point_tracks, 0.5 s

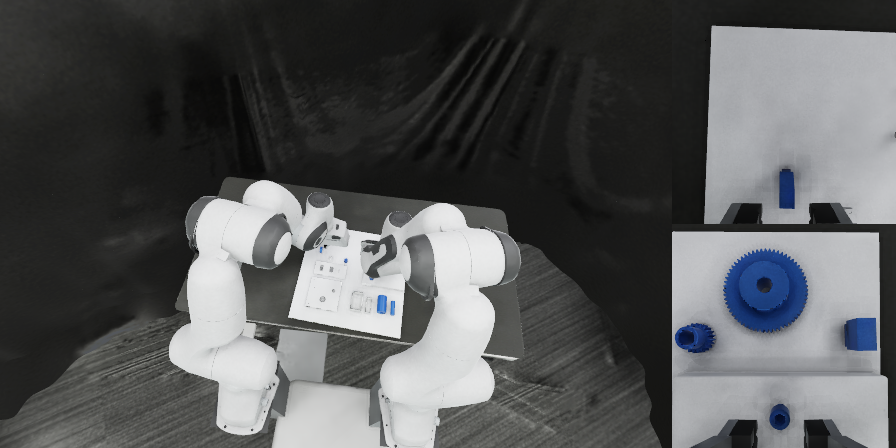R 185 136 1283, -2 53 85, 98 16 -8, 25. L -56 77 1315, -2 53 85, 99 13 -6, 23. Camera 1215, 2 -53 -85
0: (392.1, 245.6, 1.182)
1: (381.1, 260.6, 1.285)
2: (393.3, 262.7, 1.282)
10: (320.4, 227.9, 1.213)
11: (326.7, 245.6, 1.314)
12: (315.1, 244.1, 1.316)

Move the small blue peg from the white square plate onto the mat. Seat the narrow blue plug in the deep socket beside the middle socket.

0: (391.4, 245.6, 1.192)
1: (380.2, 260.5, 1.295)
2: (392.8, 262.6, 1.291)
10: (320.9, 228.8, 1.225)
11: (327.3, 246.3, 1.325)
12: (315.6, 244.7, 1.328)
